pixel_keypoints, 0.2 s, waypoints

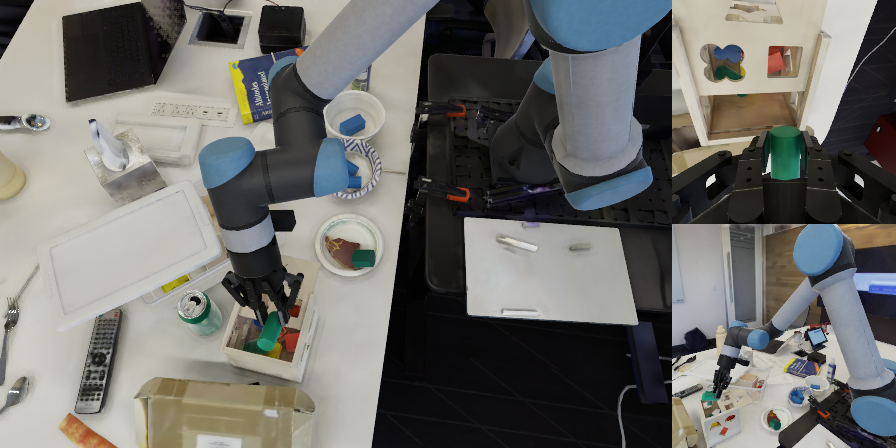R -105 150 772, 14 83 54, 97 -1 -25, 27. Camera 964, 0 -45 -89

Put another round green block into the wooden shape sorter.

R421551508432636503444637512
